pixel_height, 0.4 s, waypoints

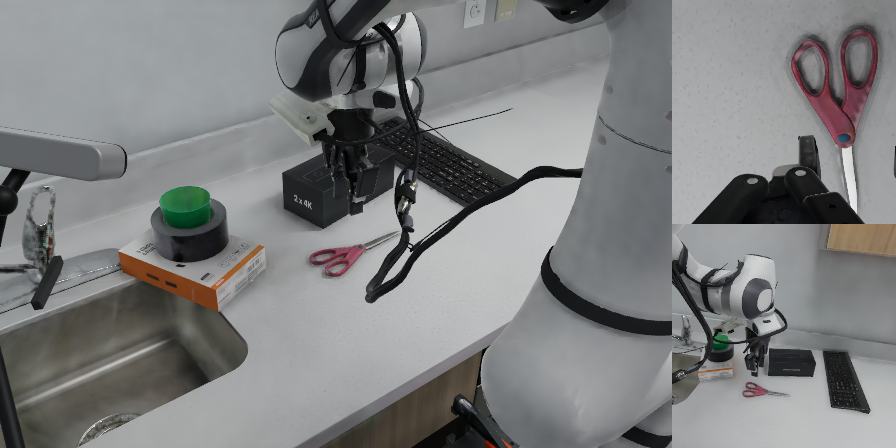R 20 526 855, 0 100 0, -46 0 89, 41. Camera 645, 0 56 83, 100 0 0

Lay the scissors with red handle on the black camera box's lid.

R360200109500484500499
